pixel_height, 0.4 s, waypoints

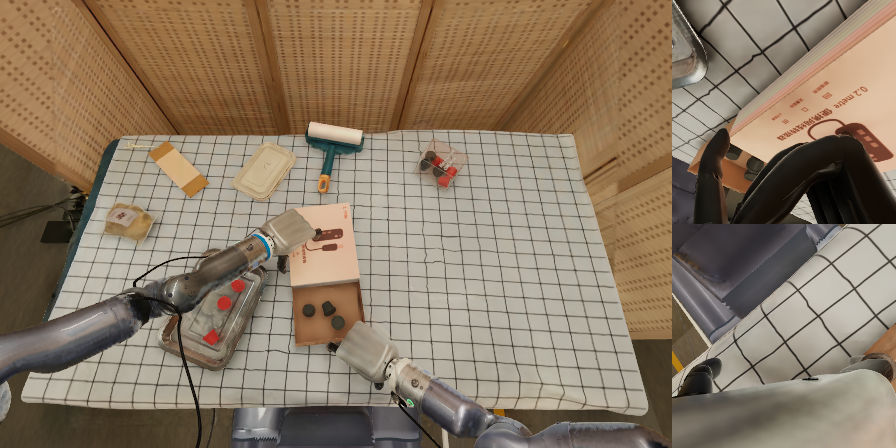R 47 709 -37, -13 93 -34, -76 13 63, 106, tips -3 66 143, -4 160 140, -23 81 103, -33 82 79, -50 83 72. L -86 686 202, 27 90 -33, 63 10 77, 96, tips 23 68 139, 31 152 143, 35 78 87, 45 82 70, 57 85 57. Camera 748, 0 93 37, 100 0 0

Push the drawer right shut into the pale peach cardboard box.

R353342041501499500501t500500500i500500500l500500500 L298254060499501500506t500500500i500500500
